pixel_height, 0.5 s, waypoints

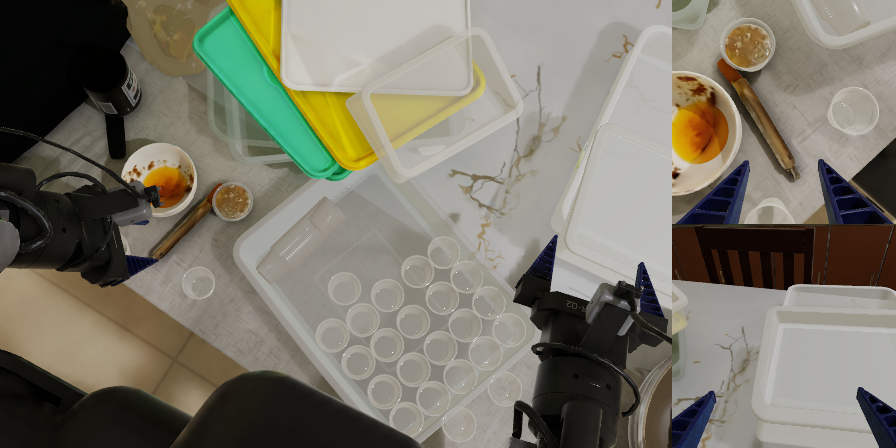R 311 900 176, 30 28 91, 95 1 -31, 103. L -248 992 214, 51 85 13, 28 -3 -96, 53. Camera 1065, 0 97 23, 100 0 0

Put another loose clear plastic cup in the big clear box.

L099248064500485509501
